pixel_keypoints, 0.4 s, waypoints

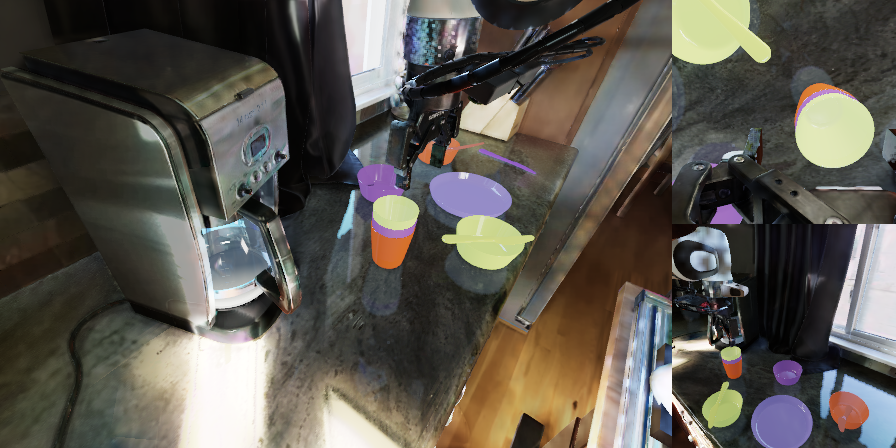R 132 -73 523, 3 79 61, -71 45 -55, 88. Camera 446, 3 -78 -62

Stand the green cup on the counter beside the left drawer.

R555341446573428467528478479
